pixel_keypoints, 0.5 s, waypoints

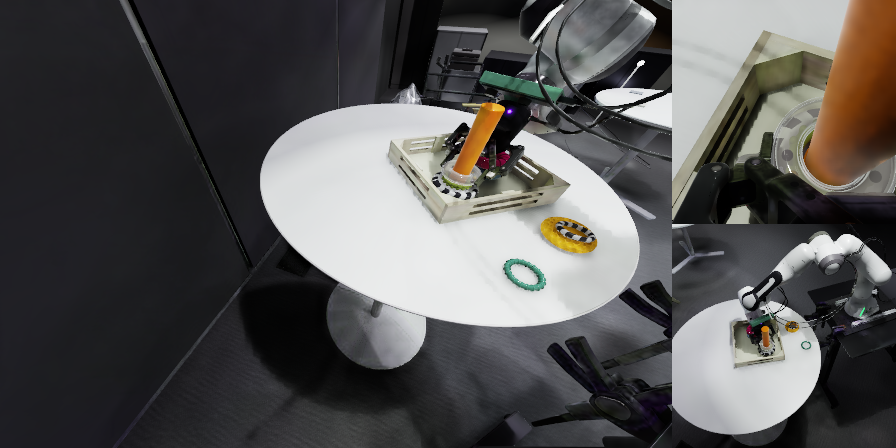R 274 -108 525, -59 77 22, -57 -60 56, 83. Camera 350, 1 -69 -72

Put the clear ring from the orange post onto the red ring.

R672337445643422468617402429
